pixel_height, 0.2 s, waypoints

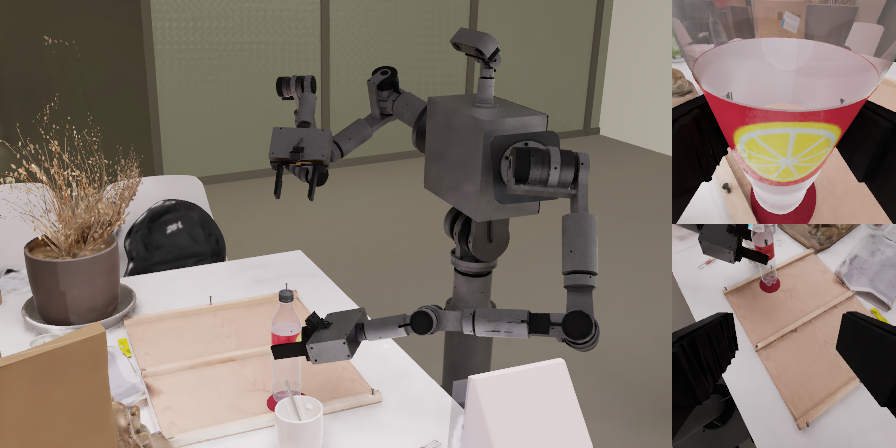R -99 573 1785, -12 74 -66, -98 0 17, 71. L -104 781 1431, -91 31 28, 29 0 96, 59. Camera 928, 0 34 94, 100 0 0

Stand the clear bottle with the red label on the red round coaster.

R294193355500500500501 L285345145501500500496
